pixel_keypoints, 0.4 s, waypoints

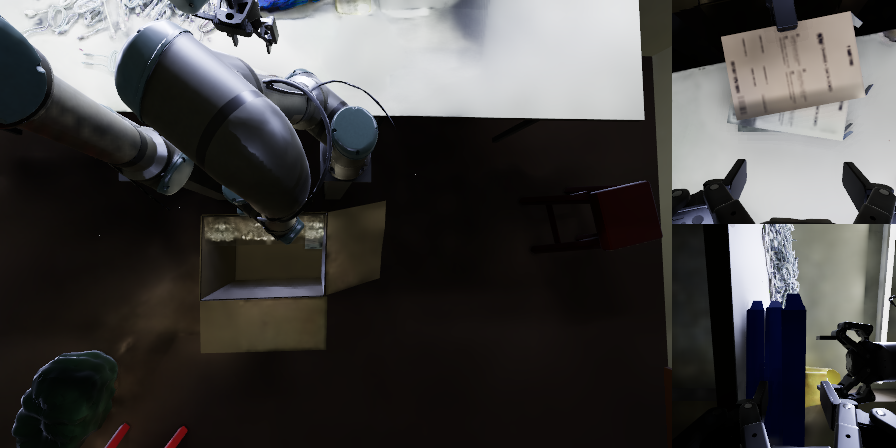R -252 -348 831, -3 -100 3, 7 -3 -100, 52. L -232 -494 788, -9 17 98, -98 -18 -6, 88. Camera 1634, 7 -4 -100

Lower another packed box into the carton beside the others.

R416383500416325469415321532 L408179500399232500437244500
